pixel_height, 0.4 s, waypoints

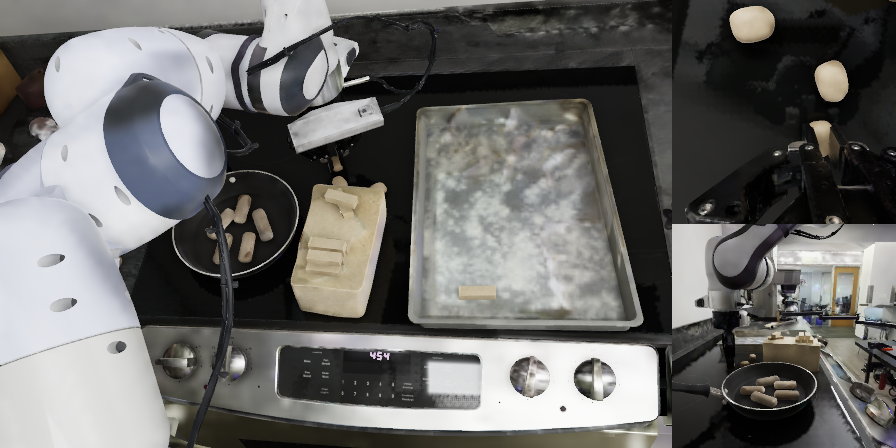R -150 854 756, 1 100 0, -97 1 -26, 15. Camera 872, -14 80 59, 99 17 0

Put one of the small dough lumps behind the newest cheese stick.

R333154037500500500485
